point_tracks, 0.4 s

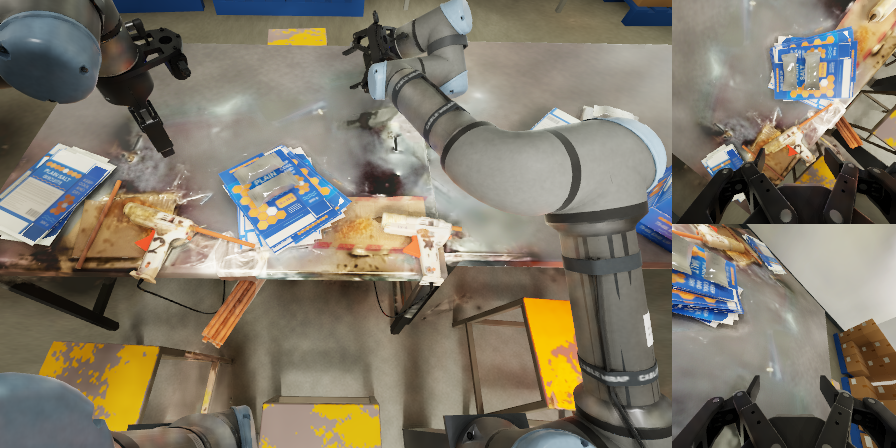R 32 -419 906, -76 8 65, -22 -97 -14, 88. L -326 -158 608, -8 43 90, 58 76 -31, 87. Camera 744, 1 -51 -86
0: (384.7, 53.3, 0.828)
1: (351.7, 91.4, 0.913)
2: (343.3, 51.1, 0.898)
10: (127.6, 86.1, 0.500)
11: (171.7, 158.6, 0.592)
12: (147.5, 119.3, 0.625)

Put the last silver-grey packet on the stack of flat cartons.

0: (384.6, 53.4, 0.828)
1: (351.6, 91.5, 0.913)
2: (343.2, 51.2, 0.898)
10: (125.9, 84.8, 0.497)
11: (170.6, 157.8, 0.589)
12: (146.3, 118.3, 0.622)
